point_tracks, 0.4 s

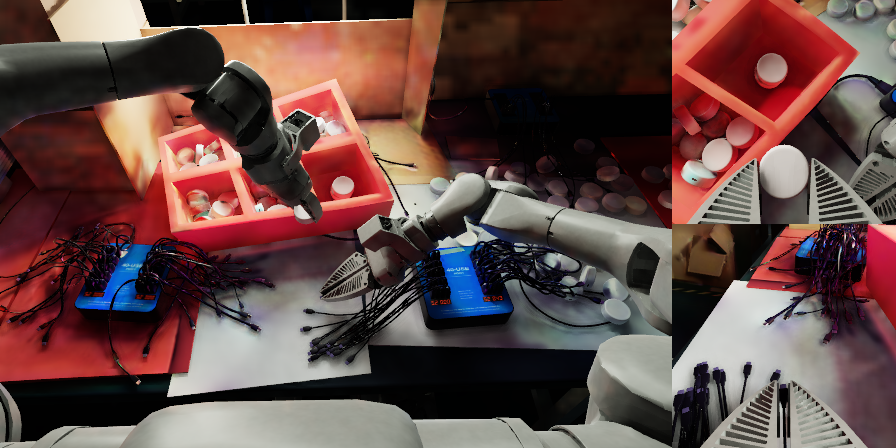R -15 138 882, -75 54 38, -21 -74 64, 9. L -60 -28 856, 20 38 90, 80 46 -37, 48. Camera 801, -2 -65 -76
0: (375.8, 263.2, 0.837)
1: (329.8, 299.6, 0.873)
2: (327.0, 287.5, 0.892)
10: (286.3, 180.7, 0.748)
11: (319.1, 217.5, 0.844)
12: (291.7, 201.7, 0.869)

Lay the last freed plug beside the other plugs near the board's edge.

0: (382.1, 272.5, 0.822)
1: (336.7, 310.2, 0.860)
2: (333.9, 301.6, 0.872)
10: (304.3, 160.0, 0.767)
11: (332.9, 191.1, 0.871)
12: (307.6, 181.7, 0.888)
